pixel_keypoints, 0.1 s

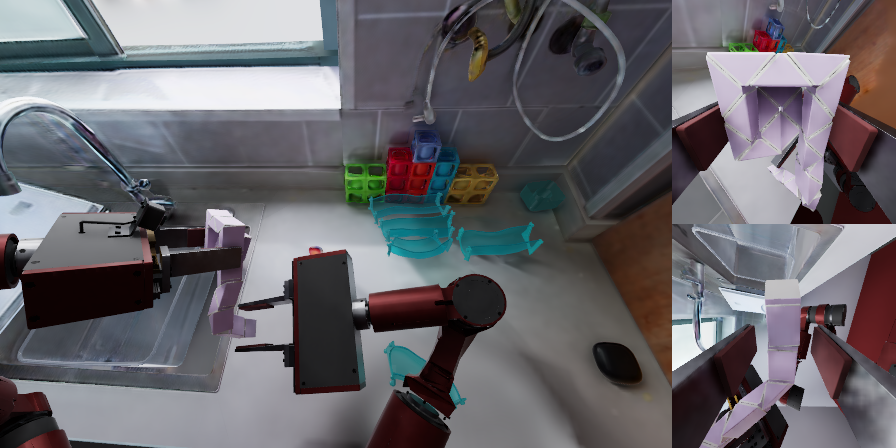R -116 139 378, -96 18 20, 8 90 -43, 46. L -139 27 337, 80 -3 60, 58 29 -77, 66. Camera 542, -6 -54 -84

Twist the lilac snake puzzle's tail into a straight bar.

R502640502416620486413694489 L251550509392553513377521491
